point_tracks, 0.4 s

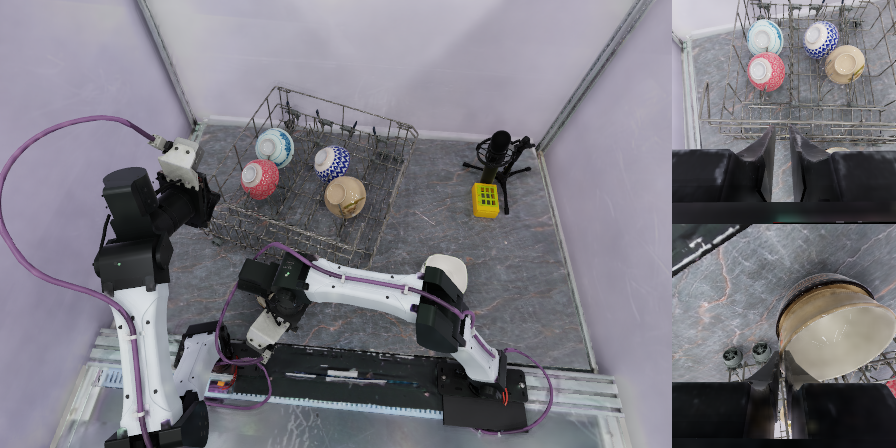R -89 175 872, -13 46 88, -86 -50 13, 5. L -240 -57 730, 30 -55 78, 94 29 -15, 14. Camera 940, 1 -51 -86
0: (299.8, 283.6, 0.767)
1: (301.9, 303.1, 0.871)
2: (292.6, 297.3, 0.874)
10: (171.6, 229.2, 0.636)
11: (219.3, 196.6, 0.727)
12: (203.5, 191.6, 0.732)

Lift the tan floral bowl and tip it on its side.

0: (312.8, 267.0, 0.679)
1: (302.3, 290.1, 0.780)
2: (295.3, 283.5, 0.782)
10: (171.6, 229.2, 0.636)
11: (219.2, 196.6, 0.727)
12: (203.6, 191.7, 0.732)
